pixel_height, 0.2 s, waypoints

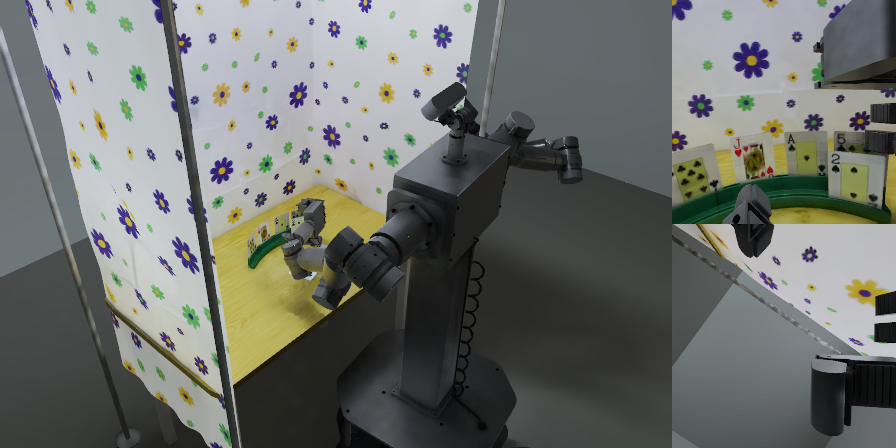R 329 859 1951, -75 33 56, 27 94 -19, 124, tips -60 -29 152, -103 -169 146, -78 -190 142, -6 -90 64. L -149 1159 1715, -86 39 32, 23 -27 94, 121, tips -61 49 146, -90 184 128, -69 211 123, -11 105 33. Camera 1280, 0 56 83, 100 0 0

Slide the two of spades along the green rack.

R429113421500500500501t500500500m500499500 L293221119499499500503t500500500i500499500m500499500r500500500
